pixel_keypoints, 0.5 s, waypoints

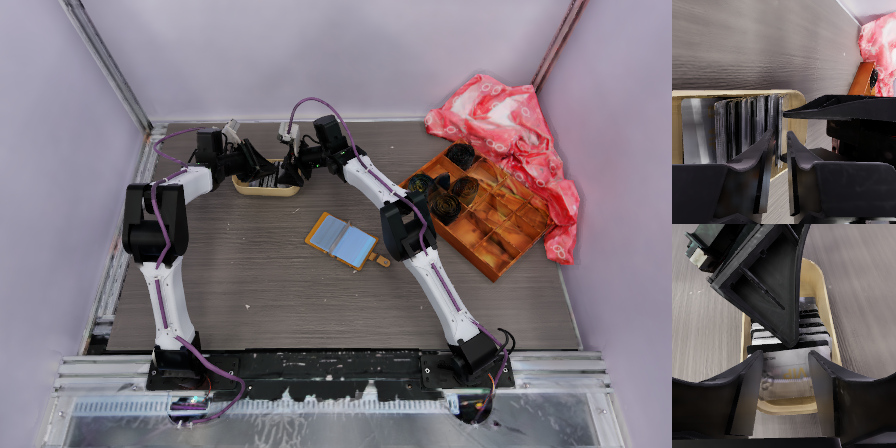R -148 -142 1126, -93 10 35, 11 -84 53, 49. L -179 -153 1127, 63 -28 72, 63 -36 -69, 14. Camera 966, -2 -49 -87

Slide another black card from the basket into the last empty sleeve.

R485412499442436494447403498 L401429500439412498431423503
